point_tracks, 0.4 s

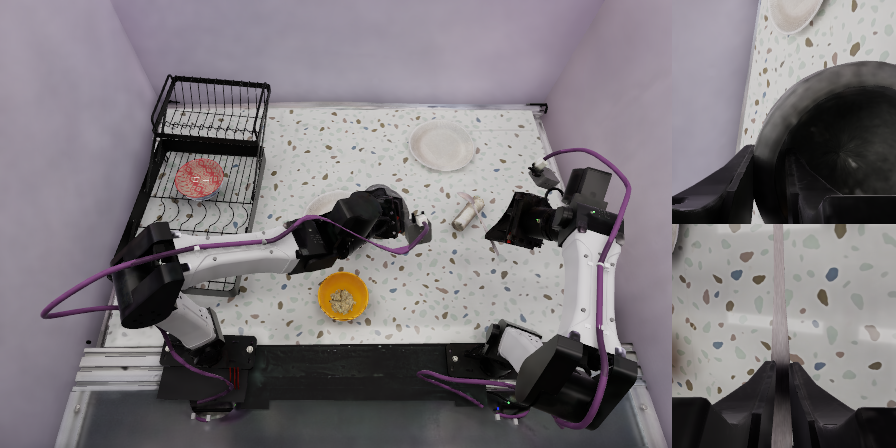R 323 18 874, -38 -13 91, 89 21 40, 10. L 96 -56 860, 63 -44 64, 17 88 44, 17. Camera 942, 1 -49 -87
0: (540.2, 242.7, 0.764)
1: (486.9, 231.3, 0.868)
2: (497.8, 234.3, 0.880)
10: (346.8, 222.2, 0.784)
11: (384.3, 204.7, 0.868)
12: (382.1, 188.2, 0.852)

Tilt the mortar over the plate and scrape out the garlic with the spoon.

0: (549.6, 249.5, 0.797)
1: (504.3, 233.3, 0.906)
2: (512.0, 234.2, 0.912)
10: (366.3, 243.0, 0.768)
11: (392.4, 214.9, 0.859)
12: (389.9, 206.3, 0.851)
